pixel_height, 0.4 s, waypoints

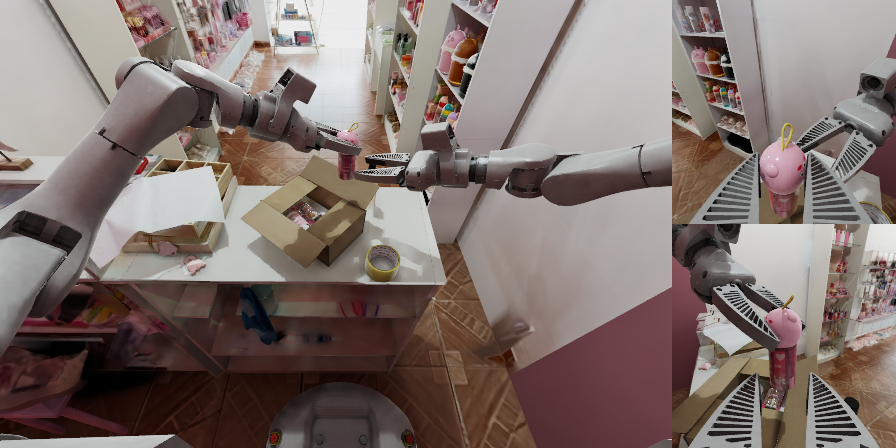R 75 401 557, -84 31 44, 46 0 89, 62. L 31 348 580, 77 50 40, 46 0 -89, 59. Base. Head 0 48. Camera 624, 0 74 67, 100 0 0

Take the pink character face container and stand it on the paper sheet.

R369166230500499500470 L348143277499500500489 E500498
